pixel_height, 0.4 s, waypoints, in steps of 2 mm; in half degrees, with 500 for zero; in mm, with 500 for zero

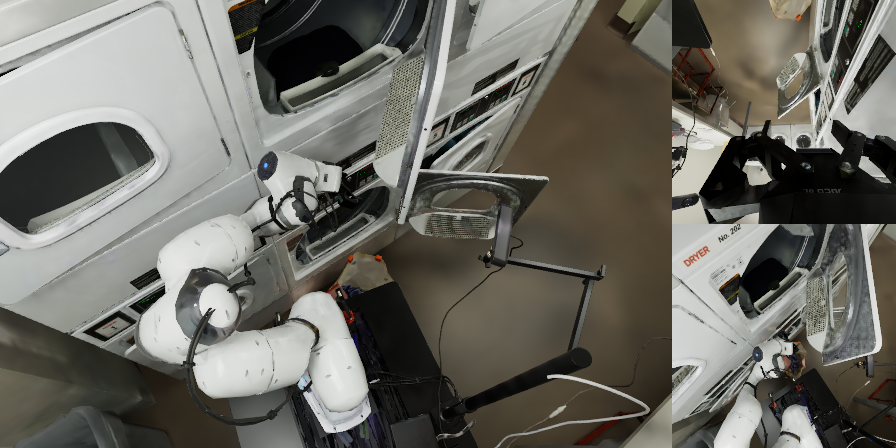R 42 1069 647, 60 75 28, -44 2 90, 88. Camera 2392, -1 90 45, 100 1 0

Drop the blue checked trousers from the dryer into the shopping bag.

done
